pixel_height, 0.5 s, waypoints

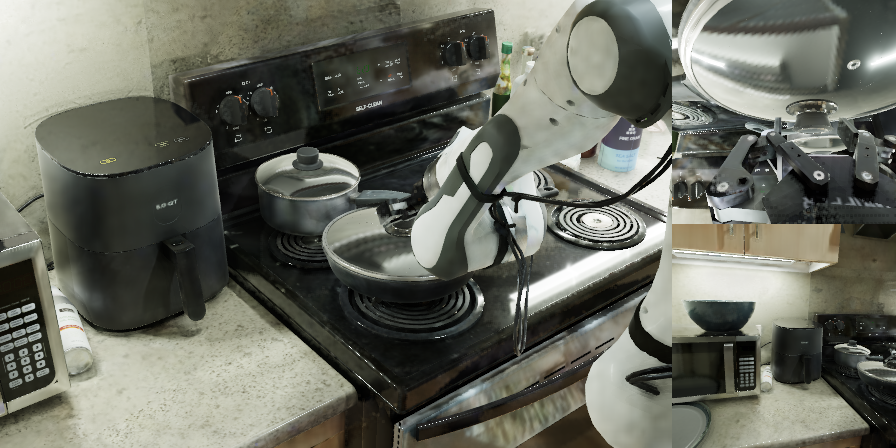R 116 673 1194, -31 68 66, -91 -2 -41, 69. Camera 791, 0 50 87, 100 0 0

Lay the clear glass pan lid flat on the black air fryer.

R403217119501498498501
